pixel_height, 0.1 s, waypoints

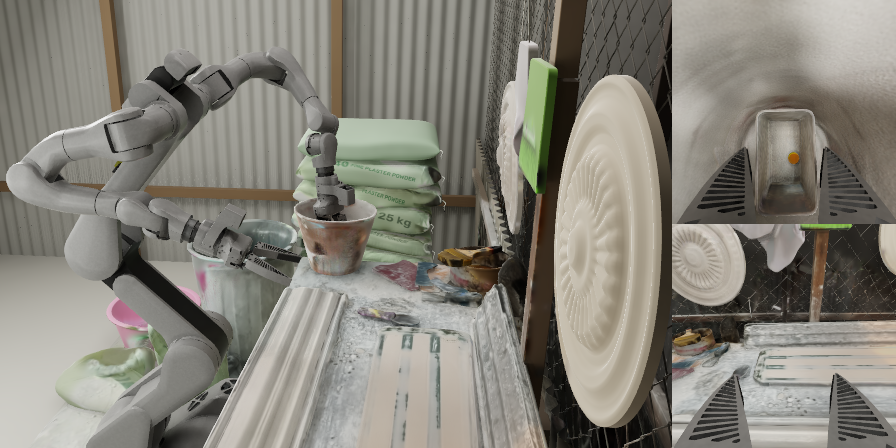R -105 648 1462, 93 35 -11, -12 1 -99, 118. L 0 804 1976, 13 99 -12, -65 0 -76, 94. Camera 865, 0 34 94, 100 0 0

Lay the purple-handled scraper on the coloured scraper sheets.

L336247067500499500502
